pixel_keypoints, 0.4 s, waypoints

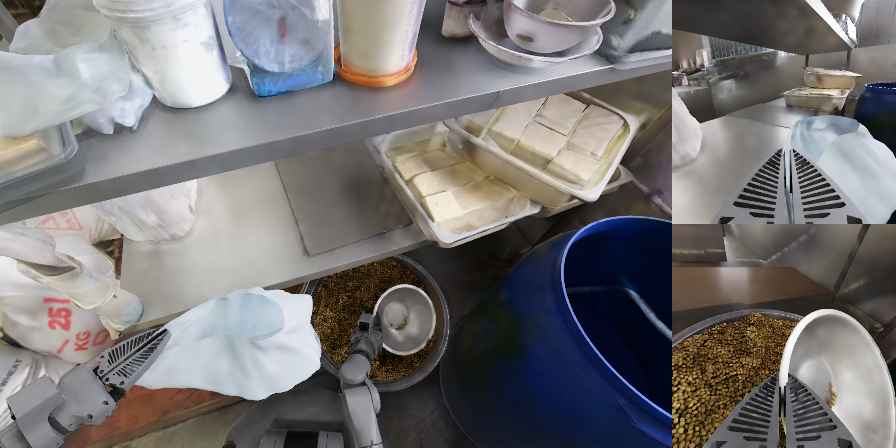R 139 329 1136, 29 -25 92, 96 8 -28, 5. L -340 218 618, 62 -51 60, 77 53 -35, 6. Camera 762, -2 -57 -82

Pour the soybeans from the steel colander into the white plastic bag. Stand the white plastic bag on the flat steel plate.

R530657456535624457539626460 L278776608339711597334701593
